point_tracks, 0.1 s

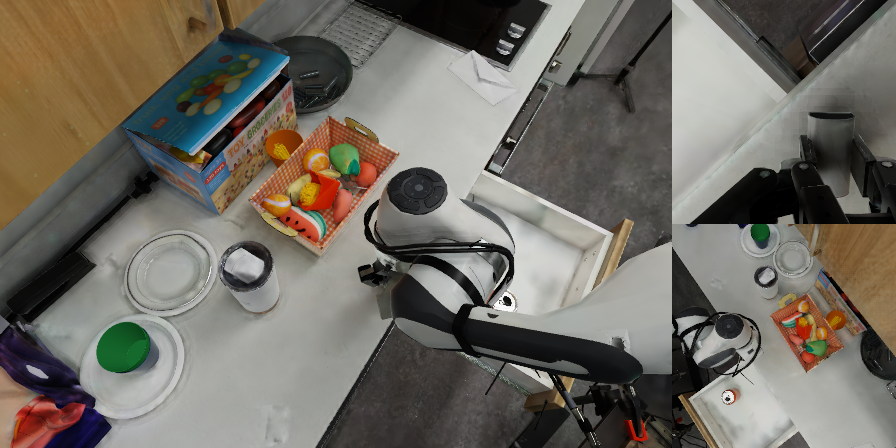R 108 108 814, 4 43 90, -97 21 -6, 27. Camera 1004, 0 -45 -89
0: (399.1, 258.1, 0.706)
1: (405.3, 278.1, 0.815)
2: (381.3, 283.6, 0.813)

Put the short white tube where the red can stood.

0: (397.2, 261.3, 0.723)
1: (394.7, 283.3, 0.832)
2: (384.6, 285.4, 0.830)
